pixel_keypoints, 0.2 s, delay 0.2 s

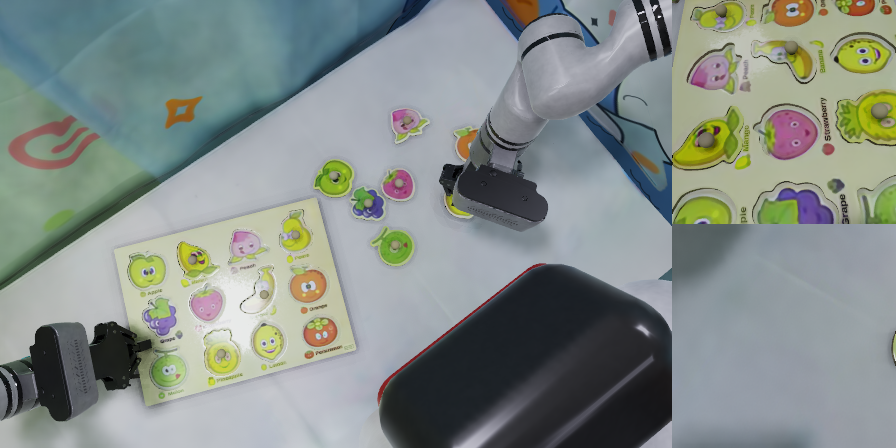R 178 -34 854, -7 36 93, -94 -33 6, 11. L -266 167 830, 45 -7 89, 21 98 -3, 0. Camera 864, 0 -17 -99

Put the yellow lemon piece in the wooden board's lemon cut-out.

R617433450598493458584484456 L234717500
